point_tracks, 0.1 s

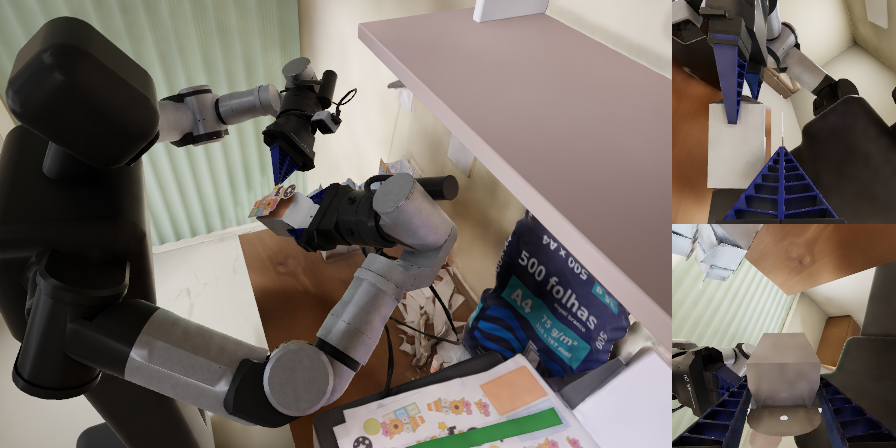R -67 -12 845, -58 1 81, -45 83 -33, 62. L -107 -80 858, -11 77 -62, -61 -55 -57, 1. Camera 816, 0 -72 -69
0: (337.9, 215.8, 0.747)
1: (310.4, 199.3, 0.859)
2: (289.5, 235.9, 0.832)
10: (290.1, 139.2, 0.932)
11: (275.1, 177.8, 0.852)
12: (282.9, 184.6, 0.864)

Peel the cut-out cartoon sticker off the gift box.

0: (337.5, 215.1, 0.750)
1: (307.5, 200.5, 0.859)
2: (289.3, 236.7, 0.833)
10: (288.5, 138.4, 0.926)
11: (273.9, 179.9, 0.850)
12: (281.3, 185.9, 0.862)
